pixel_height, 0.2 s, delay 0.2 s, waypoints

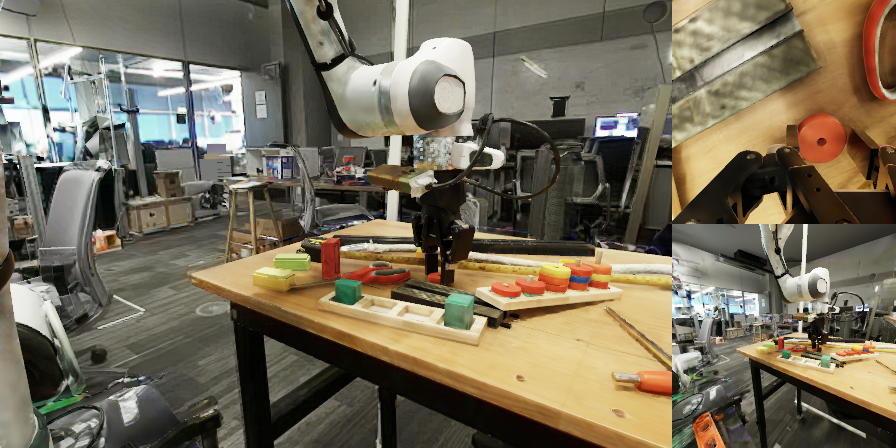R 162 217 615, 0 100 -1, -35 1 94, 35. Camera 233, -1 21 98, 100 3 0

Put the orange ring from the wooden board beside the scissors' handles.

R438273016500500500465
